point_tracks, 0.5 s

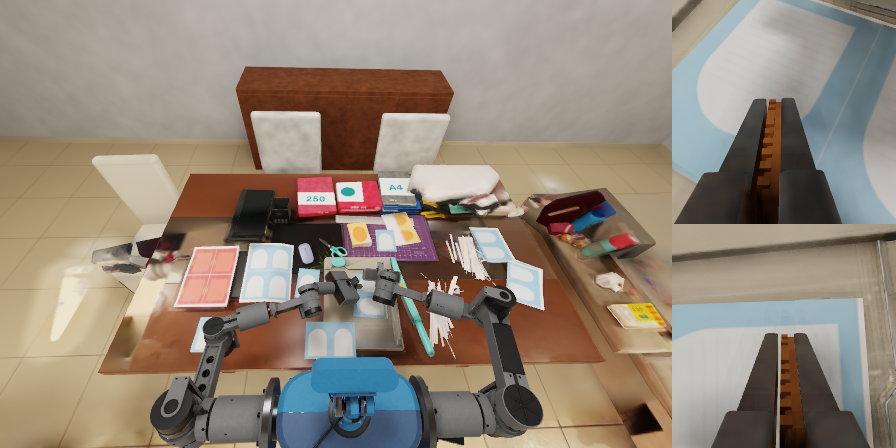R 178 225 1193, 2 20 98, 99 9 -4, 0. L 98 262 1166, 69 13 71, 45 70 -56, 0. Camera 1156, 3 -63 -78
0: (381.3, 276.0, 1.075)
1: (375.1, 276.1, 1.193)
2: (379.8, 276.6, 1.193)
10: (340.0, 287.5, 1.081)
11: (360.6, 288.5, 1.161)
12: (358.2, 284.5, 1.172)

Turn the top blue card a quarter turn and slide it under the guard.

0: (381.0, 274.3, 1.081)
1: (376.4, 274.6, 1.199)
2: (381.0, 275.5, 1.197)
10: (342.8, 290.6, 1.102)
11: (362.8, 291.4, 1.182)
12: (360.5, 287.5, 1.193)
